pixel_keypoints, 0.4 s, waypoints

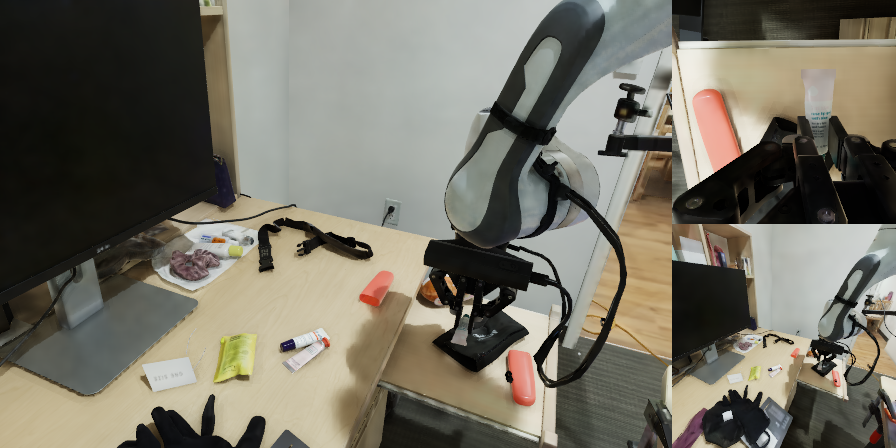R 208 159 743, -3 89 46, -90 -22 37, 16. Camera 536, 5 -89 -46

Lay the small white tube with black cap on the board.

R673578508664673511650667503
